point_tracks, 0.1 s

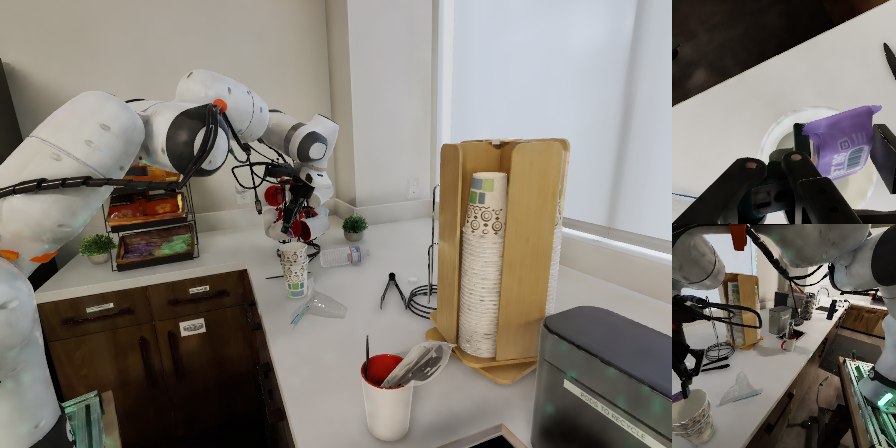R -151 11 1089, -37 87 32, 15 -28 95, 40. Camera 501, -5 -97 -25
0: (300.3, 192.4, 1.051)
1: (284.1, 230.4, 1.060)
2: (289.5, 224.7, 1.117)

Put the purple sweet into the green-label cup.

0: (302.2, 192.5, 1.049)
1: (288.0, 228.9, 1.075)
2: (289.9, 227.1, 1.095)
